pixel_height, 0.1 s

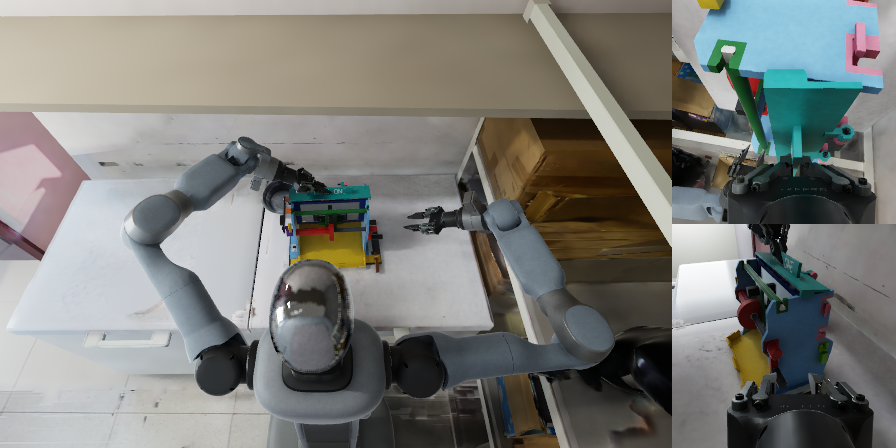R 230 952 650, -78 55 30, 36 0 93, 39. L -31 891 736, 87 49 -3, -5 15 99, 7. Camera 1177, -1 83 56, 100 1 0

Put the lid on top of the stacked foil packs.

R408222225500500500501 L329193281510500500493
